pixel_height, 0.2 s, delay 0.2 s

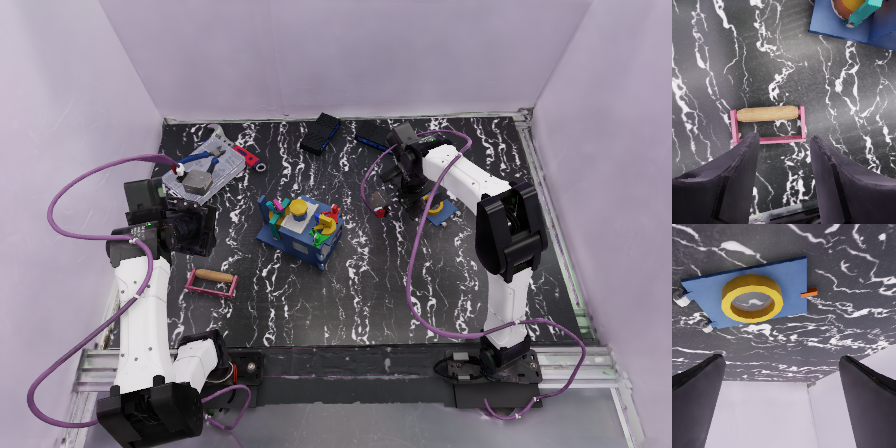R 208 865 602, 9 96 25, -54 -16 82, 85. L -288 757 405, 16 77 62, 97 0 -25, 36. Camera 962, -1 87 50, 100 1 0

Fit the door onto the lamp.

R430197065489492485501 L204238205500500500500
